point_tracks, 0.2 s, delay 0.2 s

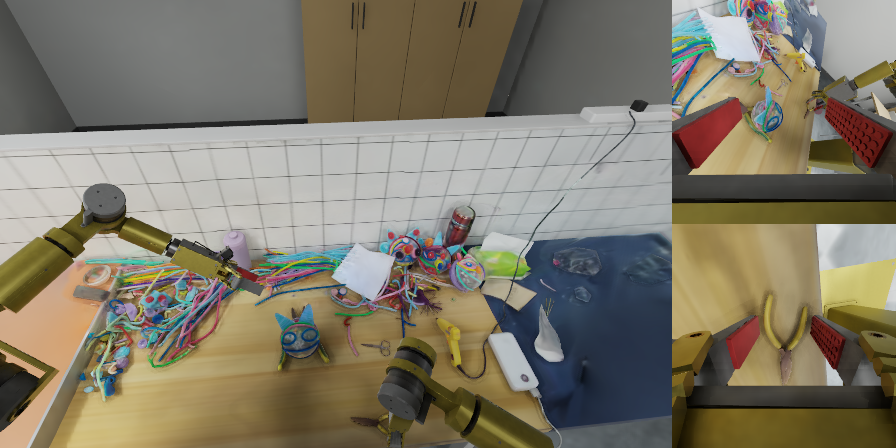R 135 475 763, 0 75 66, -13 66 -74, 57. L -184 147 769, 80 46 38, 37 11 -92, 83. Base. Camera 883, 1 -74 -67
0: (399.0, 404.3, 0.683)
1: (392.4, 405.6, 0.792)
2: (392.4, 441.9, 0.734)
10: (211.8, 264.7, 0.723)
11: (262.7, 291.8, 0.721)
12: (256.4, 279.3, 0.816)
base: (0.000, 0.000, 0.000)

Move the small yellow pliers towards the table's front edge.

0: (398.3, 405.0, 0.685)
1: (391.9, 406.0, 0.794)
2: (391.8, 442.6, 0.736)
10: (211.8, 264.6, 0.723)
11: (262.7, 291.7, 0.721)
12: (256.4, 279.2, 0.816)
